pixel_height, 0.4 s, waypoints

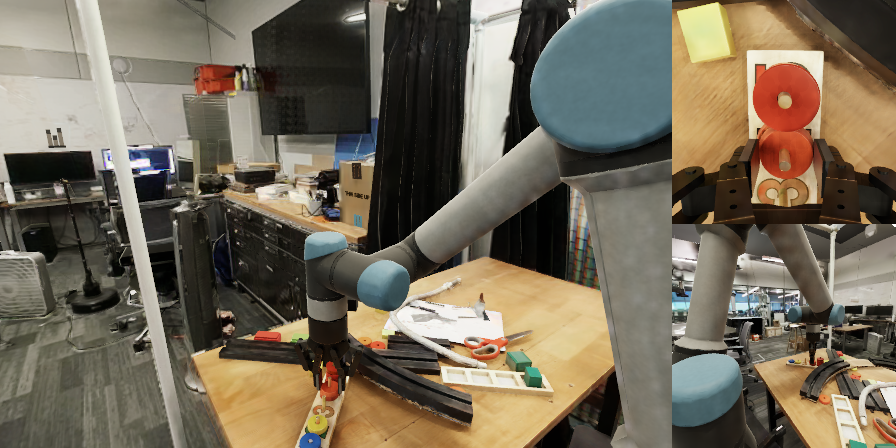R -22 478 593, 0 100 0, 97 0 -23, 35. Camera 524, -1 25 97, 100 2 0

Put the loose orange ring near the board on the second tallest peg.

R329377058500500501511
